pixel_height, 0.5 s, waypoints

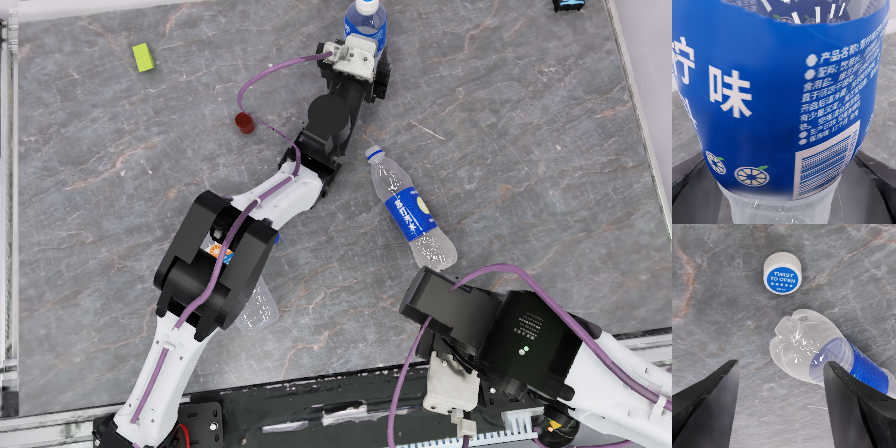R 164 625 2, -1 100 0, -97 -1 23, 51. L 46 652 415, 30 -9 95, 95 0 -31, 62. Camera 726, 0 98 18, 100 0 0

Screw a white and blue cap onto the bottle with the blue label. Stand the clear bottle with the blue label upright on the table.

R454300101500501499501 L365045076501500500487
